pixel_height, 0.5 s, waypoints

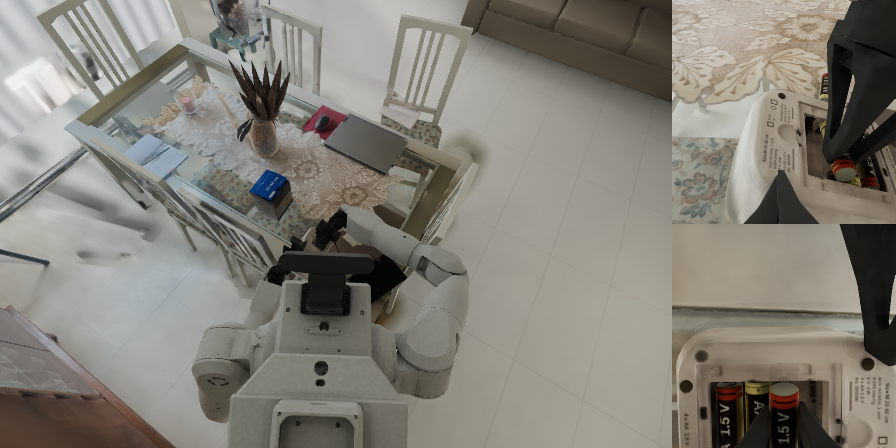R -45 1326 639, -47 87 -14, -80 -36 47, 14. L -103 1308 622, 46 34 82, 87 0 -49, 0. Camera 1387, 2 88 48, 100 -2 0

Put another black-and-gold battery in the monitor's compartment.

R319241062501500499515 L305245070496499502500
